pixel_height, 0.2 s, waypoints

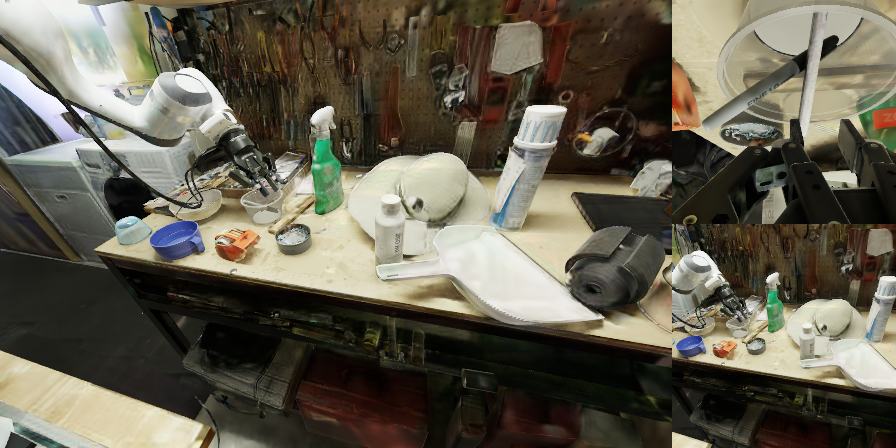R -200 291 607, 52 77 -38, 59 0 81, 33. Camera 378, -4 56 83, 100 8 0

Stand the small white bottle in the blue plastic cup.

R267188101502499502499
